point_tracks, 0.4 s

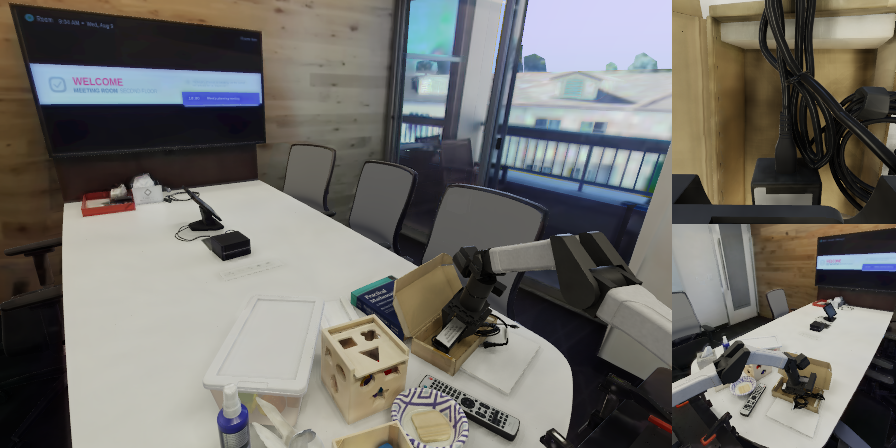R 309 292 954, -10 78 62, 71 49 -51, 43. Camera 640, 2 -94 -35
0: (466.1, 304.7, 0.879)
1: (441.5, 325.7, 0.970)
2: (462.1, 341.1, 0.938)

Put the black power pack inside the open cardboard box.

0: (465.3, 304.3, 0.879)
1: (447.1, 330.3, 0.959)
2: (453.6, 335.2, 0.949)
